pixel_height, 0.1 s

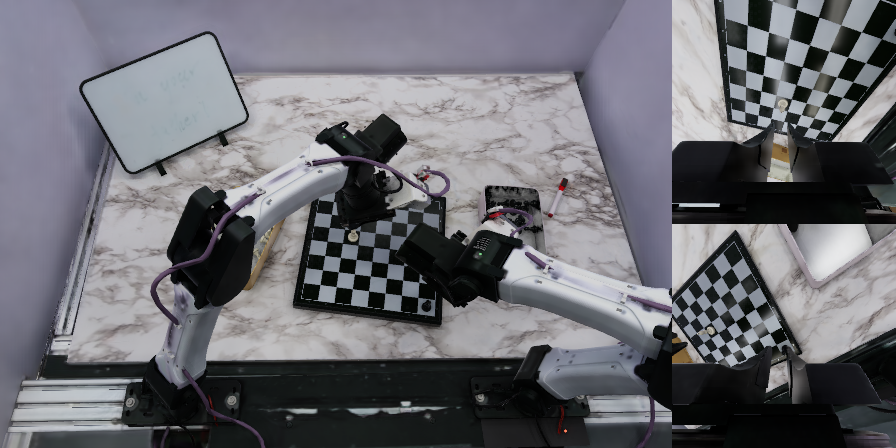R 199 849 358, 21 82 53, 79 18 -59, 26. L 42 855 481, 26 96 9, 12 6 -99, 22. Camera 953, 1 88 48, 100 -1 0

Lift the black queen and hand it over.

R458268102494484496505 L350219100502480498501
